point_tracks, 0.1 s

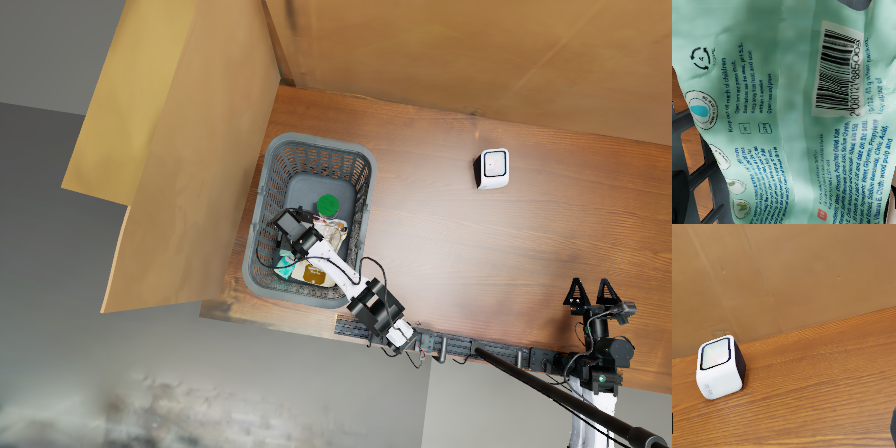R 704 162 1109, 1 -99 17, 94 7 33, 99. L -131 55 1245, -33 7 94, 93 18 31, 79. Camera 1315, 0 -14 -99
0: (595.5, 327.7, 1.088)
1: (575.2, 282.4, 1.089)
2: (606.7, 283.4, 1.128)
10: (303.3, 240.6, 1.132)
11: (308.8, 244.5, 1.260)
12: (278.0, 239.1, 1.229)

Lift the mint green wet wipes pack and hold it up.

0: (595.5, 327.7, 1.088)
1: (575.2, 282.4, 1.089)
2: (606.8, 283.4, 1.128)
10: (302.5, 242.5, 1.146)
11: (309.4, 246.6, 1.274)
12: (278.9, 241.3, 1.247)
